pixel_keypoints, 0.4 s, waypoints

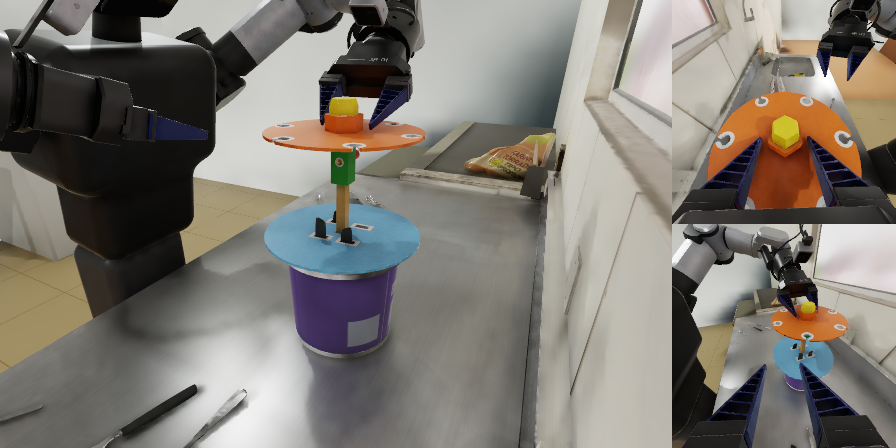R -167 -106 442, 64 -6 76, 75 27 -61, 50. L 15 -141 530, -36 76 -54, -91 -18 36, 69. Camera 424, 0 -91 -41

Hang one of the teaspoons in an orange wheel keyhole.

R228332500336354503370365496 L539261507482329510546337507
